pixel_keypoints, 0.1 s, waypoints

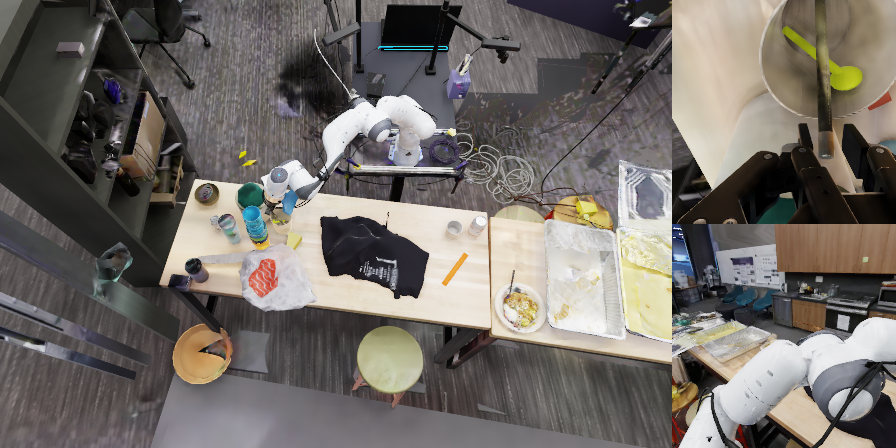R -302 -69 2010, -22 37 90, -32 85 -43, 29. Camera 1897, 0 -47 -88

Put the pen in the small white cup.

R437463506437475504434485506
